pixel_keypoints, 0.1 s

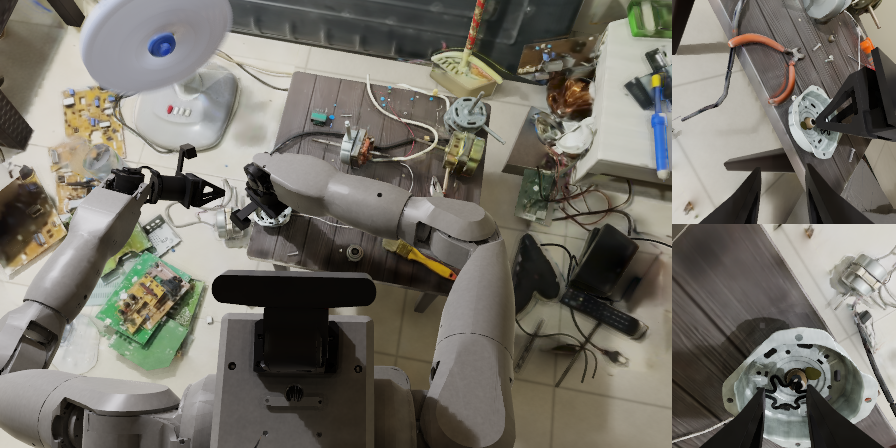R -152 -34 1445, -1 38 93, -69 -67 26, 28. L -281 -77 1419, 81 3 58, 55 31 -78, 30. Camera 1384, 2 -35 -94

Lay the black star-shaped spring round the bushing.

R432443499442483500431466498 L335448500387456502380450498
